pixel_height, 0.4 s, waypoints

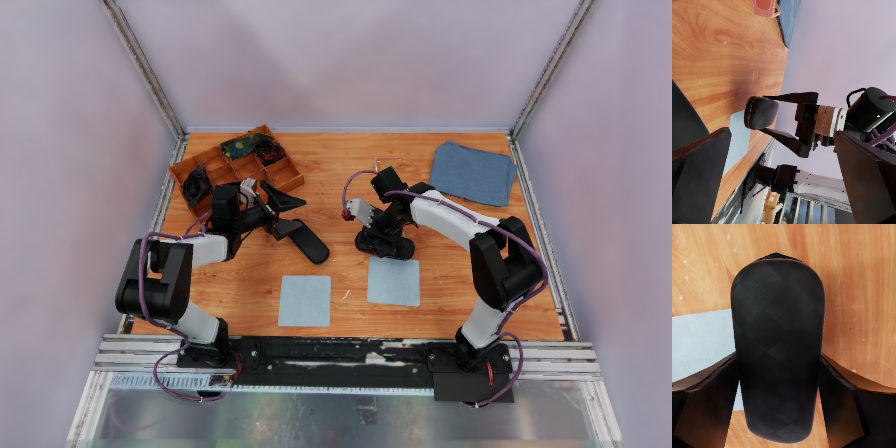R 105 890 462, -38 92 8, 23 1 97, 61. L -116 817 517, 79 27 55, 20 -96 17, 88. Camera 952, -2 86 51, 100 2 0

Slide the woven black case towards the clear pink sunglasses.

R383233050500503502489 L299210155515510476501
